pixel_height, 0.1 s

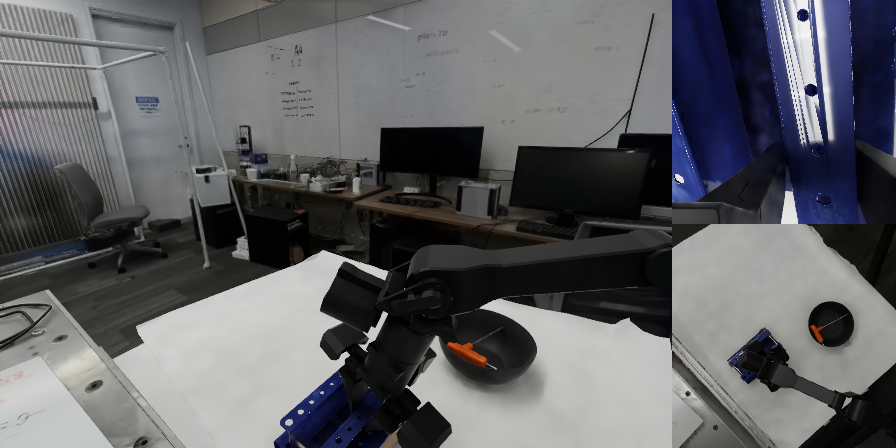R 25 398 347, -30 94 16, 62 32 -72, 24. Camera 475, -1 32 95, 100 3 0

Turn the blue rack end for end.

R359415078497514504496
